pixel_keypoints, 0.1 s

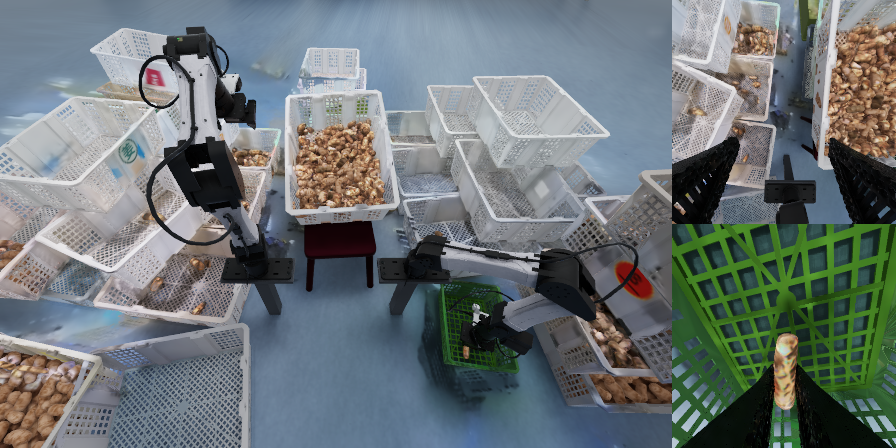R 456 416 956, -4 61 79, 93 32 -20, 21. L -272 -270 750, 1 19 98, 100 -2 -1, 94. Camera 1039, 1 -62 -78

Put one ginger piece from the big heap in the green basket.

R645664500625676498634682500 L382311500
